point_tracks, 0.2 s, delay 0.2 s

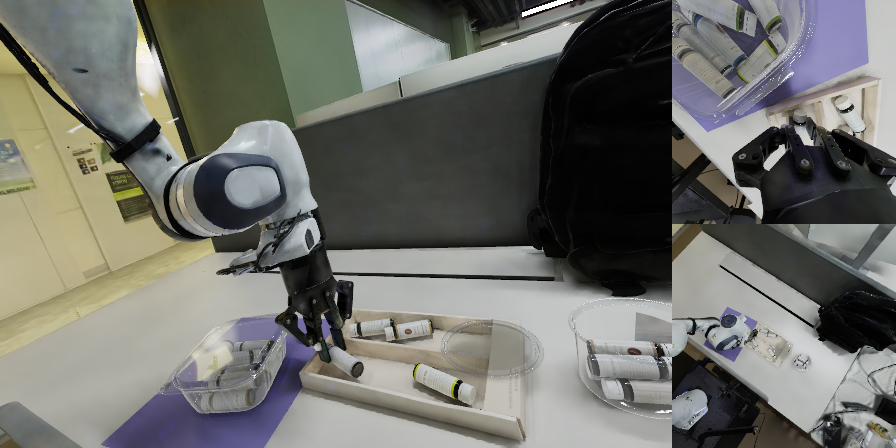R -7 192 503, 28 95 16, 75 -32 58, 22. Camera 341, -22 -94 -24
0: (308.9, 277.1, 0.484)
1: (321.0, 356.1, 0.491)
2: (341.7, 341.2, 0.516)

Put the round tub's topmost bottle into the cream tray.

0: (311.9, 282.4, 0.492)
1: (329.7, 355.9, 0.506)
2: (339.2, 348.8, 0.517)
